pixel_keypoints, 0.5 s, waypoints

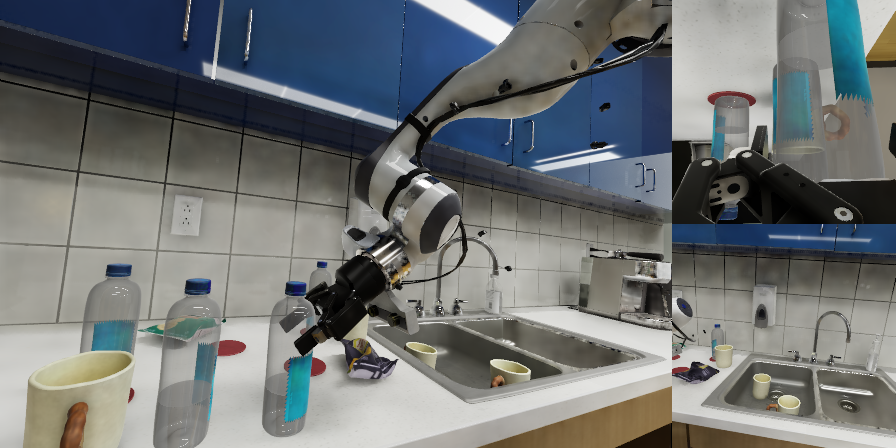R -70 168 398, -77 52 -36, 40 -4 -92, 87. Camera 271, 8 -99 6

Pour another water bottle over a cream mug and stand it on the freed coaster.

R512597501445658460456682553
